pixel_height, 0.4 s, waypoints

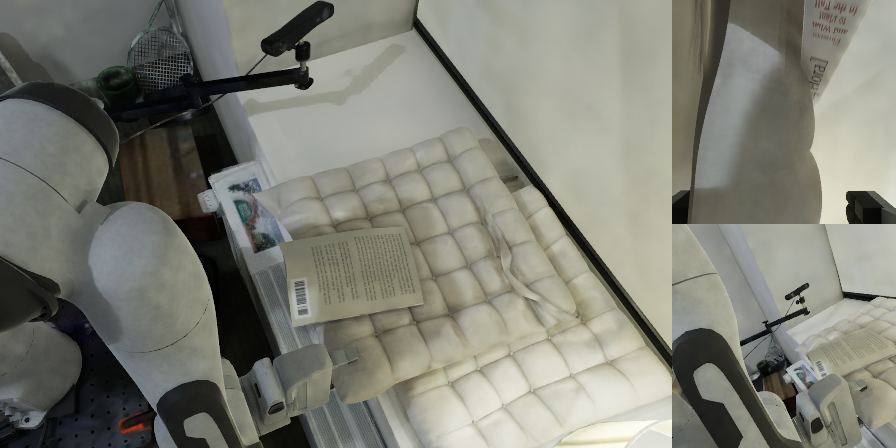R 19 844 261, 92 4 40, 4 -100 2, 76. Camera 938, 0 85 52, 100 0 0

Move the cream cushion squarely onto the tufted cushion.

R352366085499500502446
